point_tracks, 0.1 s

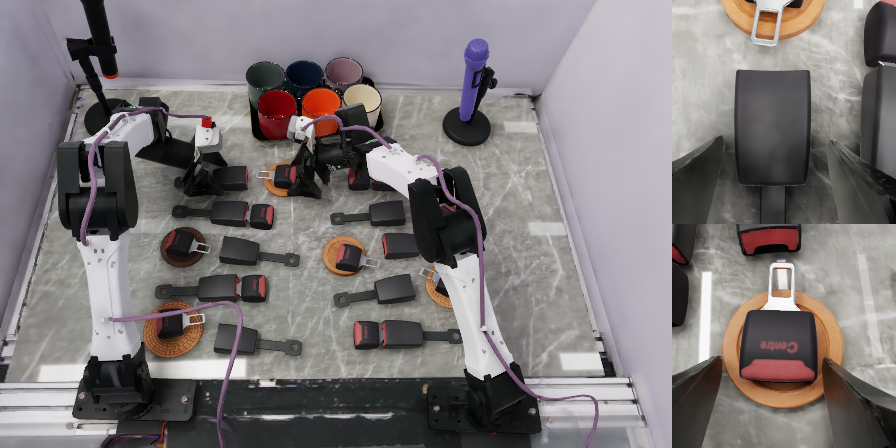R -93 -105 1125, -92 16 35, 4 -86 50, 74. L -248 -106 1116, 84 22 50, 7 87 -48, 74. Camera 963, 6 -49 -87
0: (344.4, 165.5, 1.083)
1: (291.7, 194.0, 1.101)
2: (295.4, 159.2, 1.148)
10: (166.8, 159.9, 1.056)
11: (221.2, 193.5, 1.093)
12: (223.0, 157.8, 1.139)

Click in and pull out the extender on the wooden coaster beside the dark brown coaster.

0: (344.0, 164.5, 1.081)
1: (291.2, 193.1, 1.099)
2: (294.8, 158.0, 1.146)
10: (166.8, 160.0, 1.056)
11: (221.2, 193.5, 1.093)
12: (223.0, 157.8, 1.139)
